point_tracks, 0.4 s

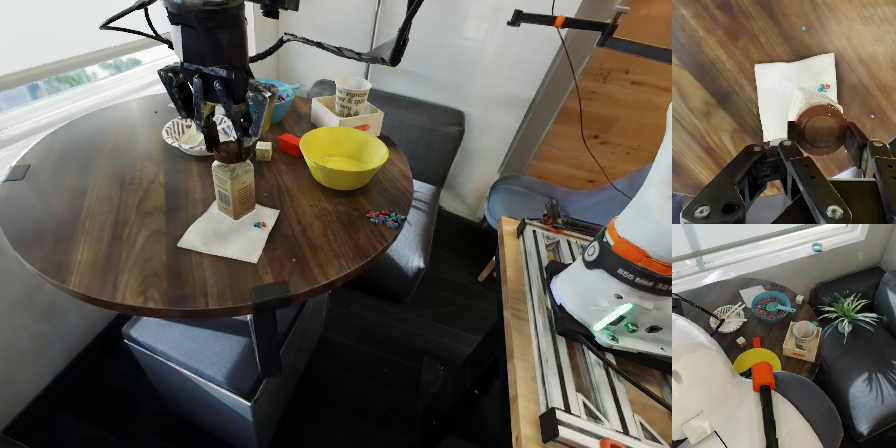R -141 -101 426, -9 69 72, 95 29 -15, 44. Camera 371, 11 -74 -66
0: (212.3, 48.7, 0.340)
1: (207.3, 141.3, 0.431)
2: (250.9, 153.5, 0.421)

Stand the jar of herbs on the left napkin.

0: (196.9, 55.4, 0.336)
1: (210.8, 150.1, 0.426)
2: (226.7, 154.6, 0.423)
